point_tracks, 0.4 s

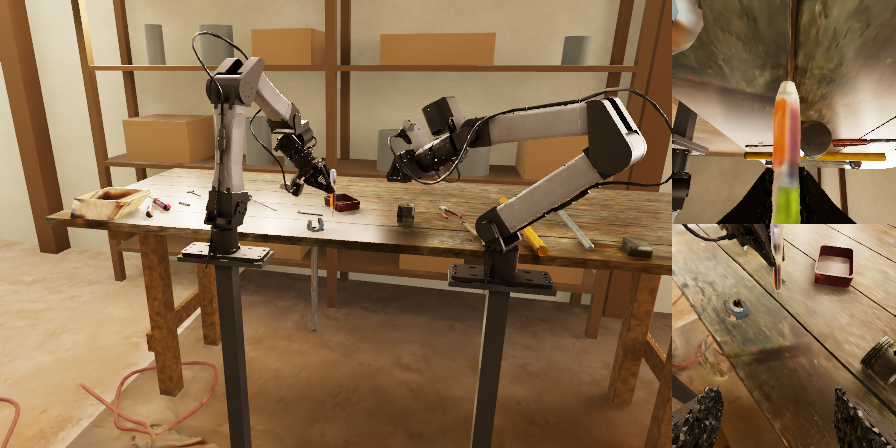R 152 -117 1161, -54 27 79, 78 -20 60, 59. L -15 -99 1362, 69 72 6, 24 -30 92, 15. Camera 435, 0 -95 -32
0: (434.6, 156.1, 1.066)
1: (387.7, 177.5, 1.137)
2: (410.5, 173.0, 1.184)
10: (301.3, 157.9, 1.355)
11: (332.2, 187.6, 1.378)
12: (329.1, 190.5, 1.346)

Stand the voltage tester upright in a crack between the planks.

0: (434.6, 156.1, 1.066)
1: (387.6, 177.6, 1.137)
2: (410.5, 173.1, 1.184)
10: (301.8, 161.4, 1.360)
11: (332.0, 191.6, 1.376)
12: (330.2, 193.3, 1.357)
